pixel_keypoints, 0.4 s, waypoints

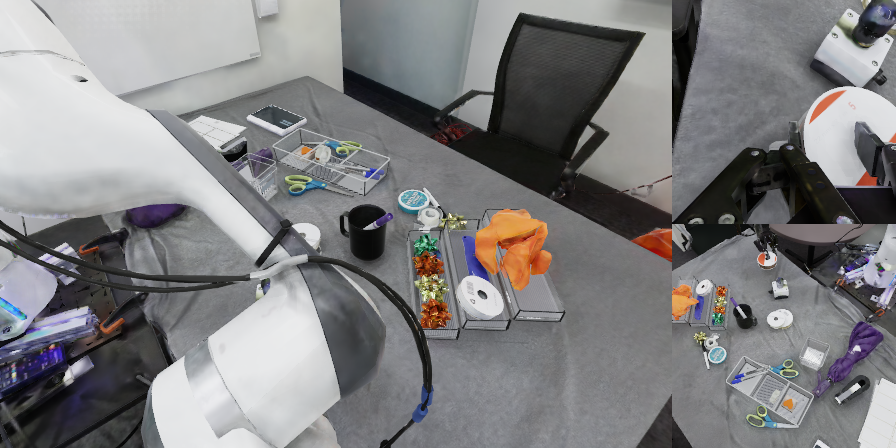R -92 218 540, -23 5 97, 77 -60 22, 45. Camera 621, -5 -73 -68

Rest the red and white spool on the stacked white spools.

R466601611437606581446588570
